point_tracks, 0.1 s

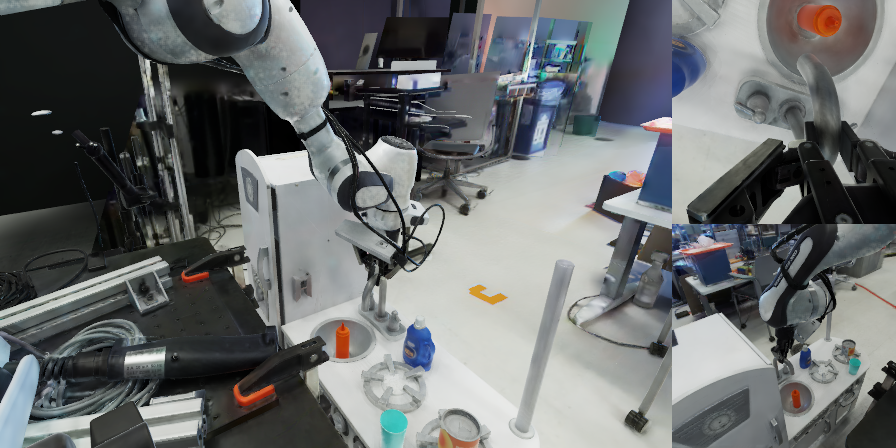R 94 129 908, -7 83 56, -79 -39 47, 20. Camera 647, 0 -91 -41
0: (382.5, 237.8, 0.841)
1: (382.5, 282.1, 0.899)
2: (368.3, 274.4, 0.918)

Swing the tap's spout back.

0: (388.8, 238.8, 0.840)
1: (382.8, 280.7, 0.903)
2: (374.9, 277.7, 0.909)
